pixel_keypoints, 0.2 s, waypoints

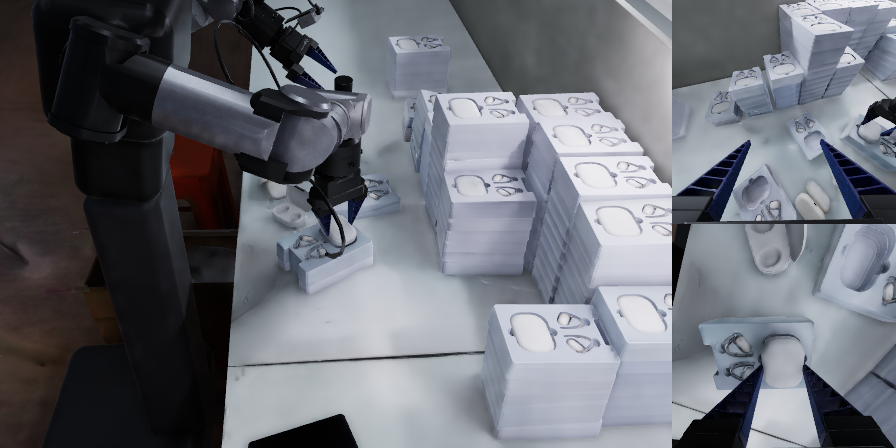R 5 5 1359, -5 72 69, 82 -36 44, 56. L -16 -332 1487, 81 55 22, -21 62 -76, 103. Camera 935, 0 -78 -62

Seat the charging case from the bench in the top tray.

R506442503495511509509502496
